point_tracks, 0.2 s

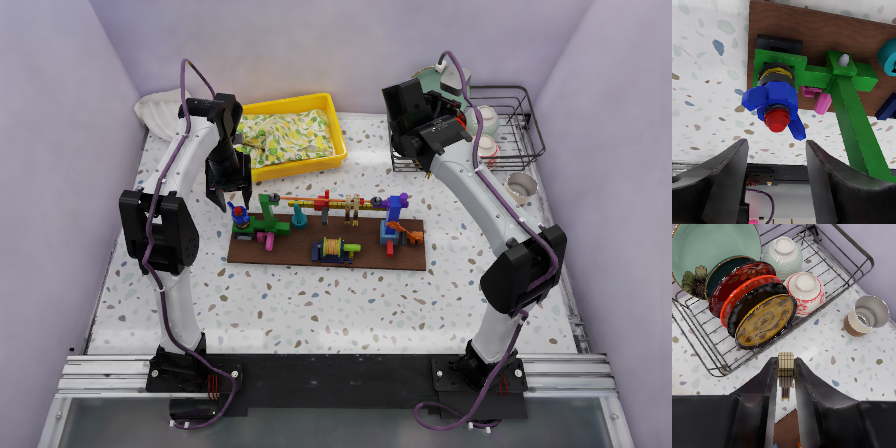R 225 -202 883, 57 -45 69, 80 50 -35, 12. L -233 -46 969, 0 50 86, 99 -12 6, 47. Camera 966, 1 -49 -87
0: (417.9, 145.7, 0.801)
1: (436.5, 124.3, 0.888)
2: (449.9, 130.6, 0.878)
10: (222.5, 172.1, 0.865)
11: (249.5, 202.3, 0.971)
12: (220.1, 205.6, 0.967)

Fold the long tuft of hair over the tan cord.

0: (402.4, 149.2, 0.783)
1: (420.0, 123.1, 0.869)
2: (428.9, 126.7, 0.863)
10: (222.5, 172.1, 0.865)
11: (249.3, 202.3, 0.971)
12: (220.2, 205.6, 0.967)
